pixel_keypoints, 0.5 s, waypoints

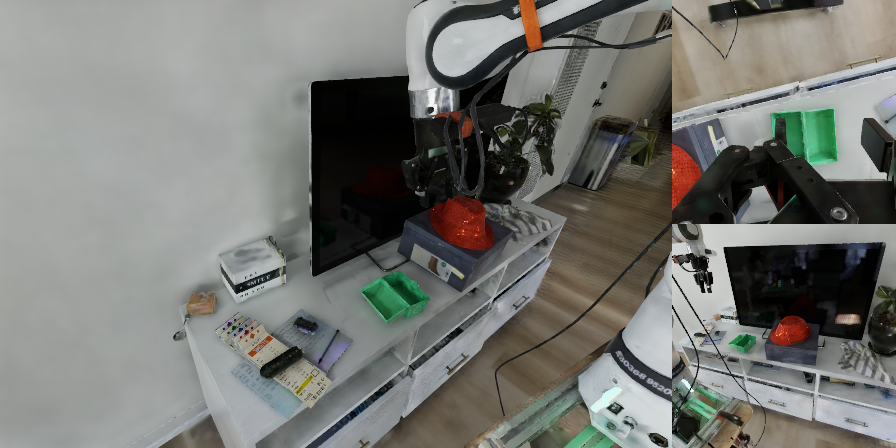R 208 -52 670, 16 89 42, -91 30 -29, 58. Camera 731, 5 -85 -53

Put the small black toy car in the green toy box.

R567413545581486550555500540
